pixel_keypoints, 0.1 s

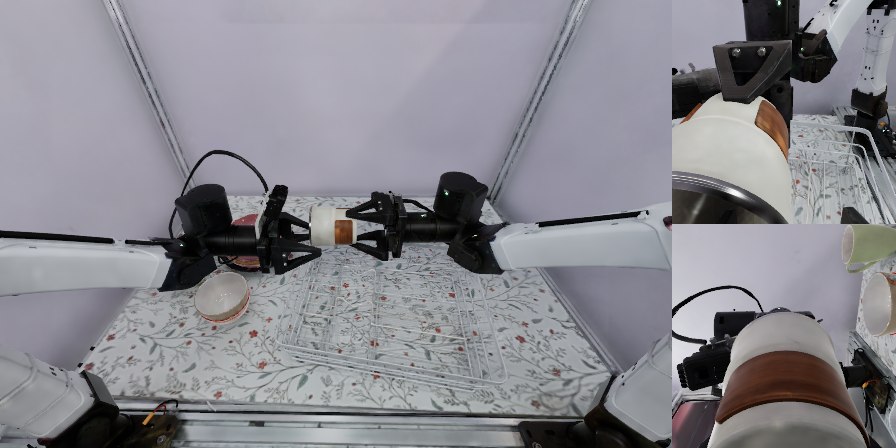R 32 8 482, -100 1 4, 4 78 63, 65. L -38 33 465, 100 2 2, 0 61 -79, 51. Camera 579, -1 -77 -64

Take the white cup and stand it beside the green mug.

R581505500517493528517519474 L412522495478547490480504499
